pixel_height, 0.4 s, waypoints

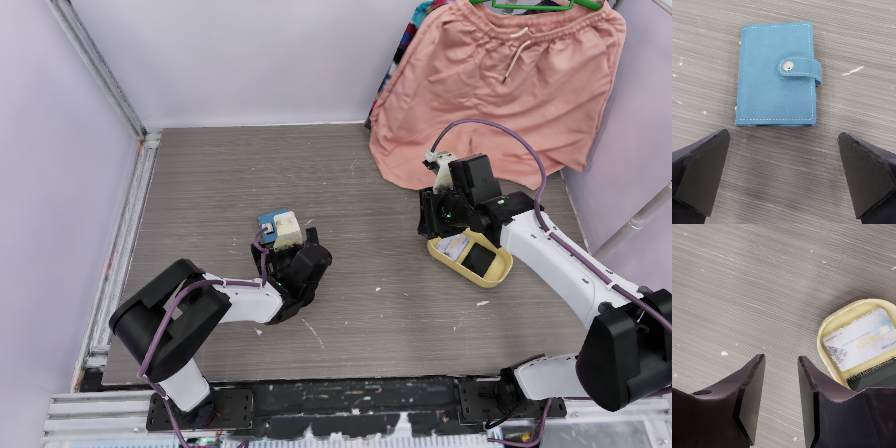R 181 762 427, -34 79 51, 92 17 36, 29. L -128 860 421, -28 41 87, 95 1 30, 89. Camera 904, -1 87 49, 100 1 0

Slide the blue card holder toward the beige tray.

R428226142500500500499 L282245030498499500501
